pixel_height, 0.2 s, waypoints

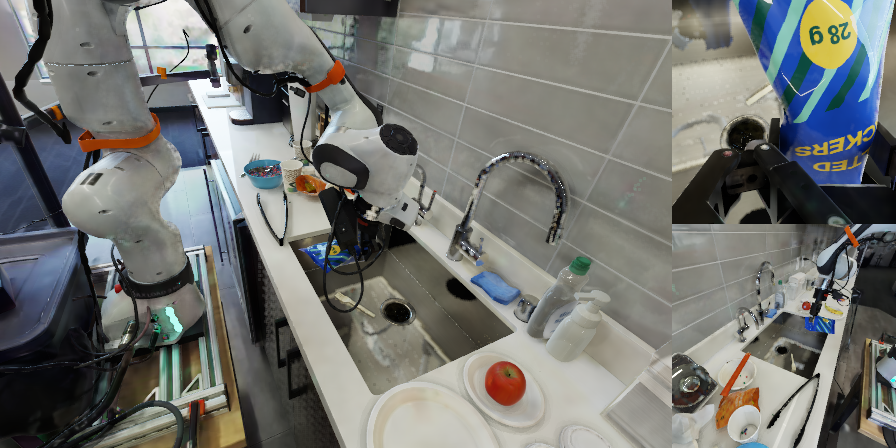R 77 498 638, -10 93 35, -34 -36 87, 64. Camera 810, 3 56 83, 100 -5 0

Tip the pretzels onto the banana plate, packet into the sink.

R362258313493506496499
